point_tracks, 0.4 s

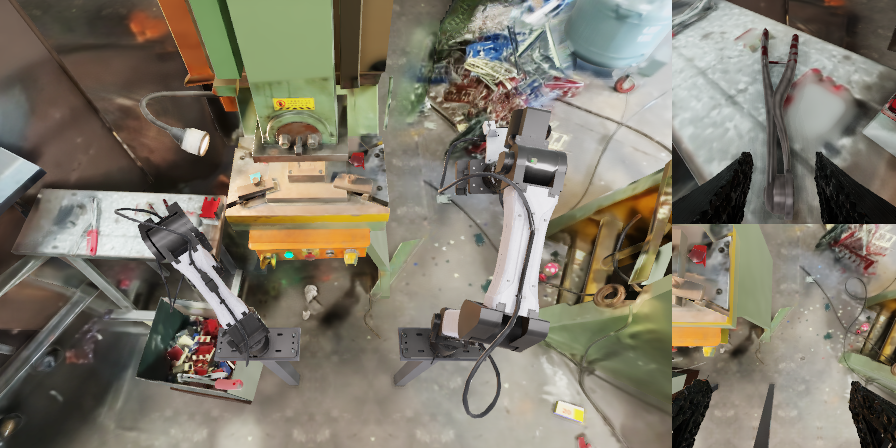R 308 -93 801, 4 -4 100, 100 -1 -4, 94. L -465 50 1167, -55 -30 78, 78 -52 35, 45. Camera 984, -2 -48 -88
0: (504.2, 175.1, 0.681)
1: (454.2, 180.5, 0.803)
2: (508.7, 179.7, 0.798)
10: (195.7, 254.6, 1.073)
11: (195.0, 234.7, 1.178)
12: (175.9, 246.0, 1.156)

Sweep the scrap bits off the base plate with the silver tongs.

0: (504.2, 175.1, 0.681)
1: (454.1, 180.4, 0.803)
2: (508.7, 179.7, 0.798)
10: (194.6, 258.4, 1.014)
11: (198.1, 238.8, 1.126)
12: (174.3, 252.6, 1.100)
